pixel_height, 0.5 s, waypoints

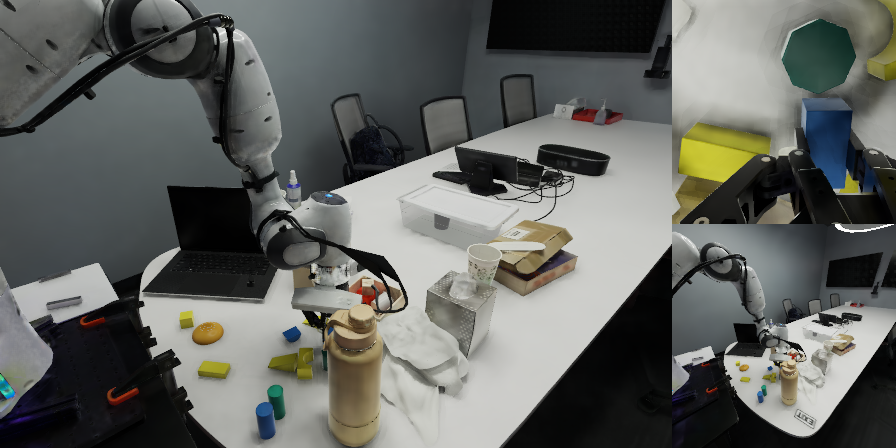R -18 626 688, 0 100 0, -98 0 19, 30. Camera 648, -1 44 90, 100 1 0

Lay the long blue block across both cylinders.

R326317084500502500470
